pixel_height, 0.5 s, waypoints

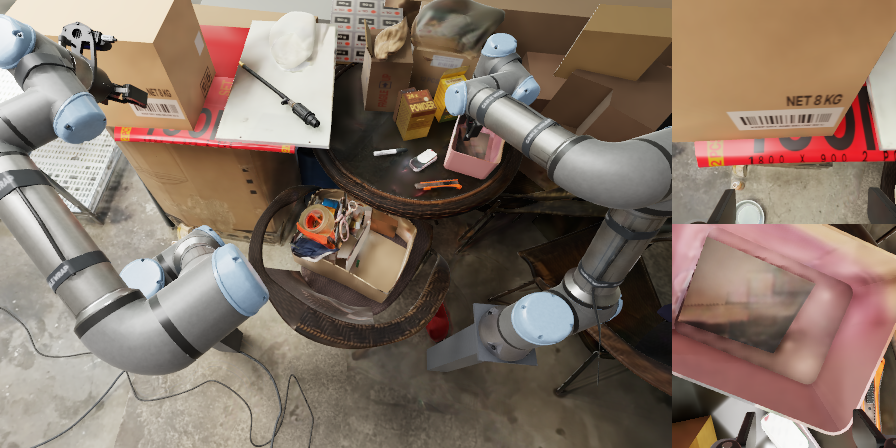R 439 920 801, 3 100 -3, 6 -3 -100, 69. L -474 643 630, 3 88 48, 100 2 -9, 88. Camera 1081, 2 90 44, 100 -2 0

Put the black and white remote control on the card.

R430144101502435504501
